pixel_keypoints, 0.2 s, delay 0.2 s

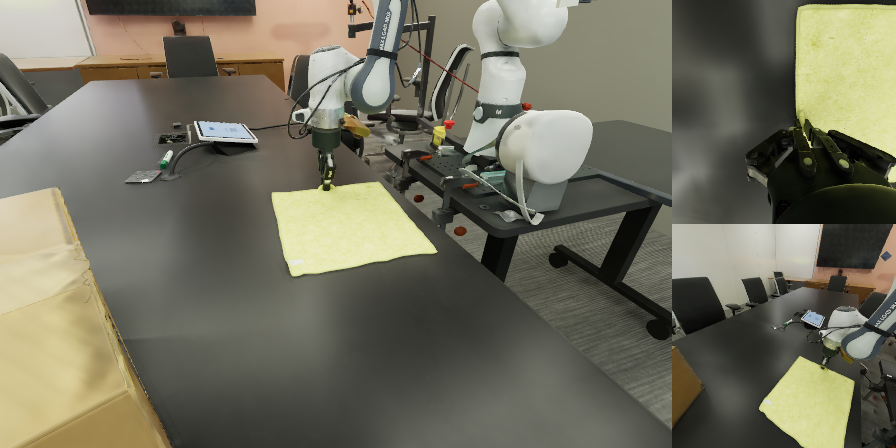R -29 -108 1005, -2 86 51, 23 50 -83, 9. Camera 434, 0 -86 -51

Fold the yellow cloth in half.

R492348453492413453493418460
